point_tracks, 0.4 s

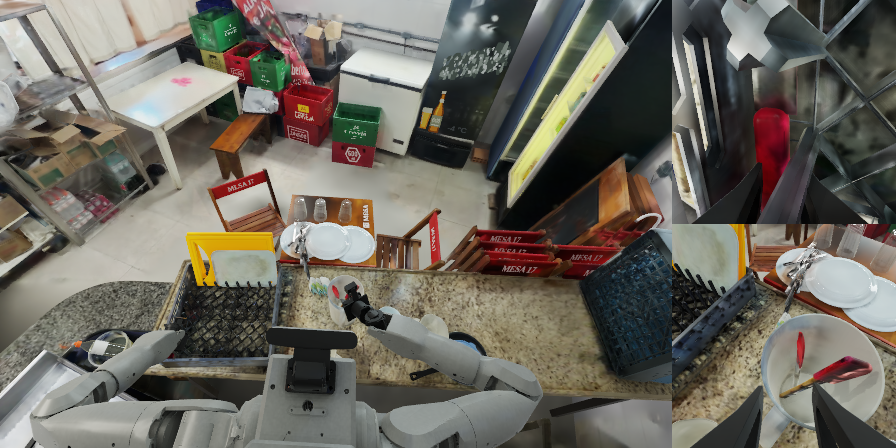R 40 295 1187, -45 -17 87, 84 -40 36, 34. L -724 547 1343, -36 54 76, 93 23 28, 23. Camera 1439, 3 -64 -77
0: (362.2, 311.5, 1.082)
1: (340.3, 302.0, 1.177)
2: (351.7, 295.3, 1.197)
10: (173.0, 339.5, 1.252)
11: (179.6, 346.6, 1.349)
12: (169.3, 345.5, 1.337)

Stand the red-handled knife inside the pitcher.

0: (362.2, 311.5, 1.082)
1: (340.3, 302.0, 1.177)
2: (351.8, 295.2, 1.197)
10: (172.0, 339.9, 1.247)
11: (180.2, 347.0, 1.347)
12: (166.9, 345.6, 1.331)
